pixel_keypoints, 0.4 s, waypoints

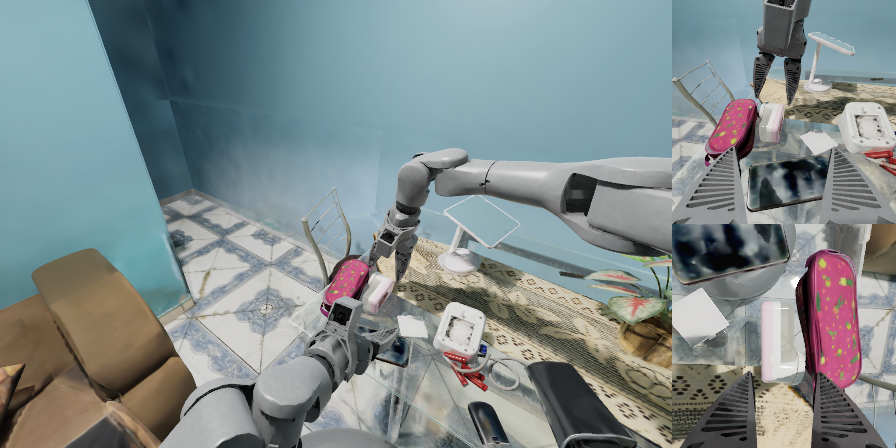R 145 141 805, -10 75 65, -82 -44 38, 81. L 71 222 619, 41 2 91, 89 24 -40, 119. Base. Camera 604, 1 -87 -50

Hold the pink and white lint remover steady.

R557541520565595515532568519 L512674500560663500504628500 B500500500
